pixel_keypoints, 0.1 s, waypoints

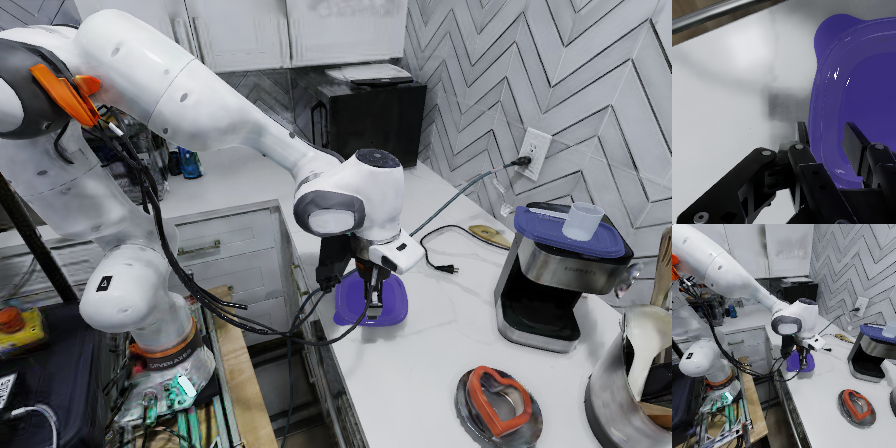R 76 179 696, 3 82 57, 4 -57 82, 31. Camera 602, -2 -82 -57

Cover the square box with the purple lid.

R539587541536657543535633533
